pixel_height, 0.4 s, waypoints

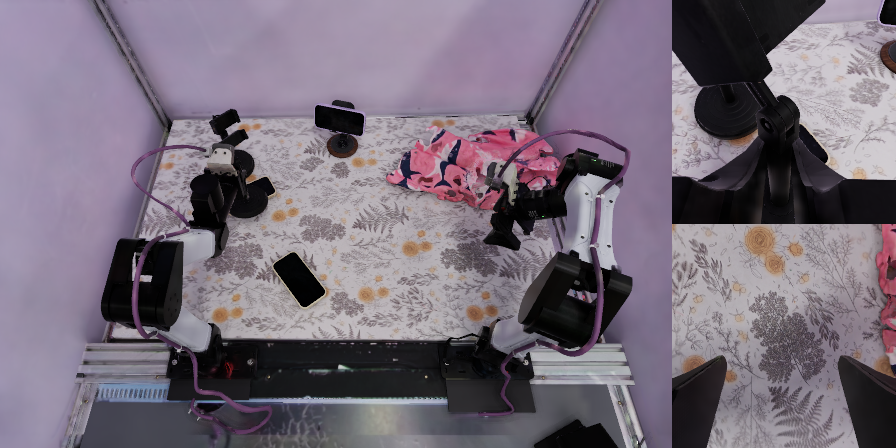R 314 771 442, -65 70 29, 39 -1 92, 86. L -271 810 624, 12 16 98, 99 -1 -13, 17. Camera 955, -3 87 50, 100 3 0

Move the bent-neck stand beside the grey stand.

R493223185500500500501 L263142196518545495483
